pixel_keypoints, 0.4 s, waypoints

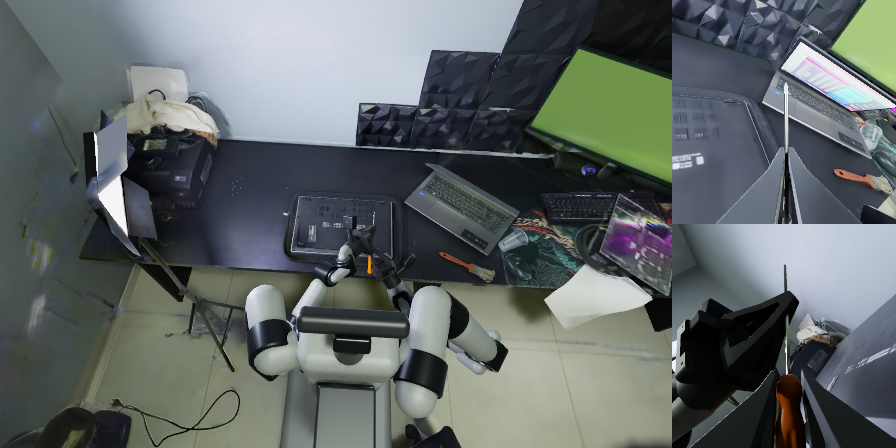R 124 91 1216, -54 -84 -3, 17 -15 97, 19. L 123 15 1204, 62 -56 55, 73 14 -67, 3. Camera 1191, 1 -52 -85

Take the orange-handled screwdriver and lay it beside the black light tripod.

R556585500536544486537537514 L516539500539508503535506497
